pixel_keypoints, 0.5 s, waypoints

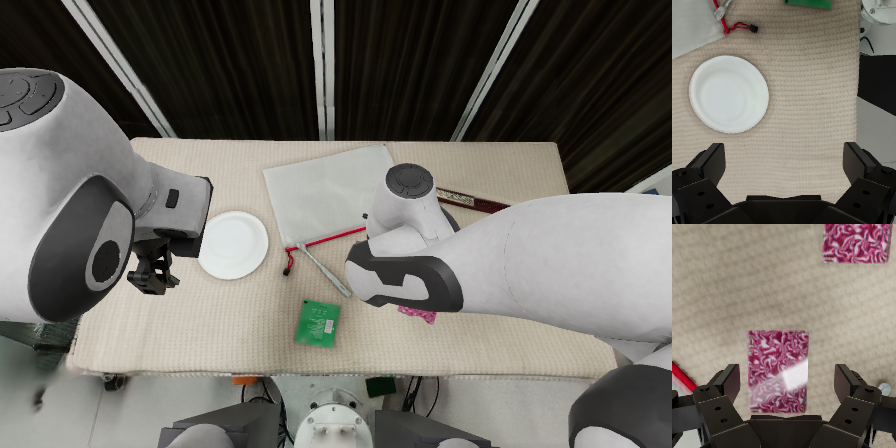R 94 72 825, -4 41 91, -37 84 -40, 70. L -235 41 543, -5 38 92, -6 92 -39, 85. Camera 835, 3 -39 -92

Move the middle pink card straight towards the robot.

R545507508543515506530566504
